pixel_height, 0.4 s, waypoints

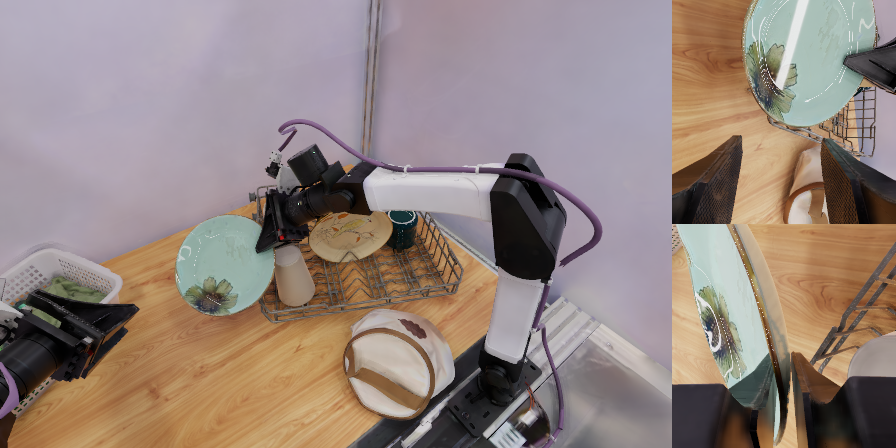R -146 490 467, -81 57 14, 54 63 56, 7. L -318 442 271, 13 34 93, 56 -80 22, 47. Camera 684, 0 68 73, 100 0 0

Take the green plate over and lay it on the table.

R250242222487503525493 L117313253503503492499
